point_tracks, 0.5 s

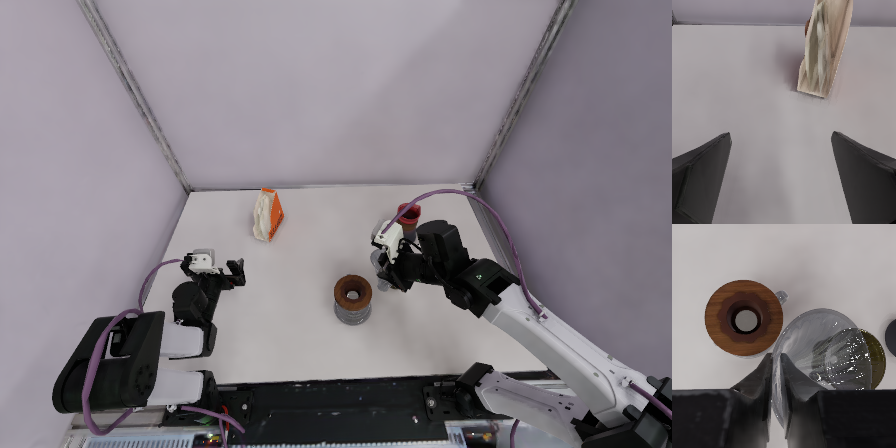R 107 114 683, -67 1 75, 52 -71 47, 6. L -315 107 826, 1 -74 68, 100 -2 -3, 86. Camera 808, -1 -65 -76
0: (427.2, 279.1, 0.593)
1: (378.8, 276.7, 0.677)
2: (383.8, 267.9, 0.689)
10: (212.8, 300.3, 0.745)
11: (243.6, 261.4, 0.824)
12: (206.9, 262.0, 0.828)

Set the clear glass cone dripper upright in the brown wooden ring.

0: (404.7, 285.9, 0.573)
1: (357.9, 279.0, 0.657)
2: (360.9, 270.8, 0.663)
10: (212.8, 300.3, 0.745)
11: (243.6, 261.3, 0.824)
12: (206.8, 262.0, 0.828)
